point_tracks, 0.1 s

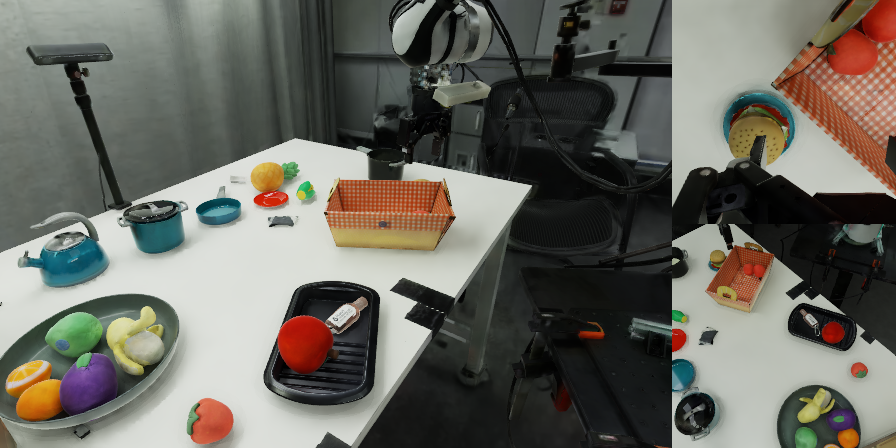R 202 -151 920, 1 88 48, -81 29 -51, 88. Camera 472, -3 -88 -48
0: (427.6, 107.2, 0.863)
1: (437.8, 154.9, 0.948)
2: (405.8, 164.4, 0.893)

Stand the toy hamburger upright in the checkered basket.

0: (426.7, 108.0, 0.927)
1: (441.4, 153.8, 1.000)
2: (403.9, 160.1, 0.968)
